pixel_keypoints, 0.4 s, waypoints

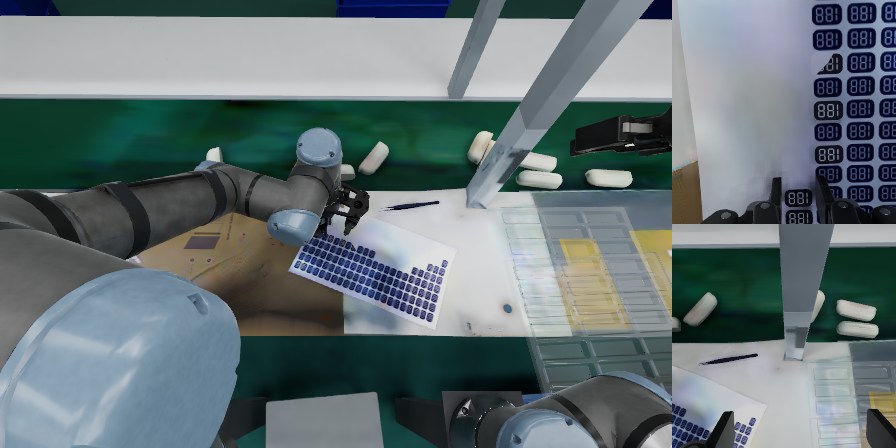R 353 -99 441, 0 -3 100, 100 1 0, 88. L -27 5 840, 0 43 90, -40 83 -39, 27. Camera 774, 0 -43 -90

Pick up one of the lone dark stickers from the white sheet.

L488468501486512503492495498
